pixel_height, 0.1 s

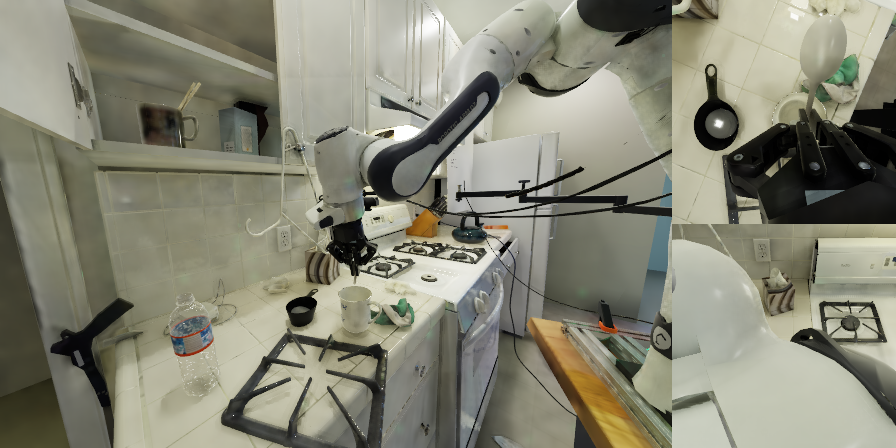R 45 211 551, 14 93 35, 93 -1 -36, 6. Camera 376, 0 15 99, 100 3 0

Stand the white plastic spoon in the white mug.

R356274155500500500494
